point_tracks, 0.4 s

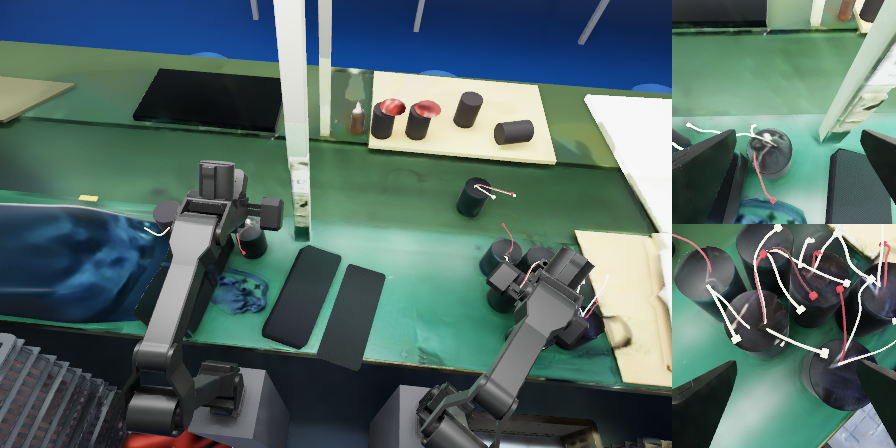R 413 164 821, 37 16 92, 69 62 -38, 86. L -192 -43 830, 7 -23 97, 99 11 -5, 86. Camera 934, 2 -55 -83
0: (536.5, 303.2, 0.711)
1: (509.2, 284.6, 0.841)
2: (553.1, 319.3, 0.801)
10: (226.8, 216.2, 0.714)
11: (270.6, 206.8, 0.828)
12: (222.1, 201.4, 0.833)

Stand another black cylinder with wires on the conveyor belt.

0: (540.5, 332.7, 0.696)
1: (516.1, 310.6, 0.826)
2: (557.7, 351.5, 0.781)
10: (226.8, 216.2, 0.714)
11: (270.6, 206.7, 0.827)
12: (222.0, 201.4, 0.833)
